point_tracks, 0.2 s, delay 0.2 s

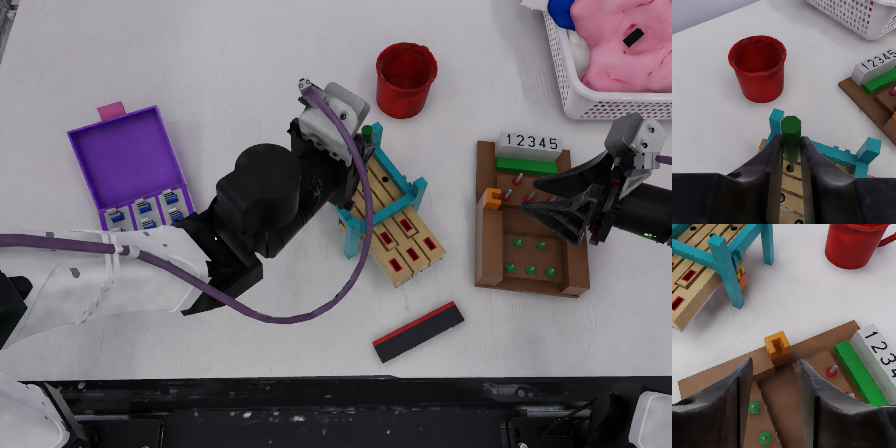R 253 -36 657, -84 -36 42, 51 -78 36, 33. L 32 -96 637, 59 -67 45, 80 54 -26, 12. Camera 699, 1 -40 -92
0: (642.1, 229.5, 0.607)
1: (530.3, 211.2, 0.648)
2: (546.2, 178.8, 0.667)
10: (300.7, 209.2, 0.583)
11: (373.7, 151.0, 0.632)
12: (351.9, 137.6, 0.641)

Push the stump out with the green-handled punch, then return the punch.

0: (642.0, 229.4, 0.607)
1: (530.4, 210.9, 0.648)
2: (546.1, 179.0, 0.667)
10: (302.7, 211.2, 0.592)
11: (369.5, 151.1, 0.645)
12: (356.2, 143.0, 0.650)
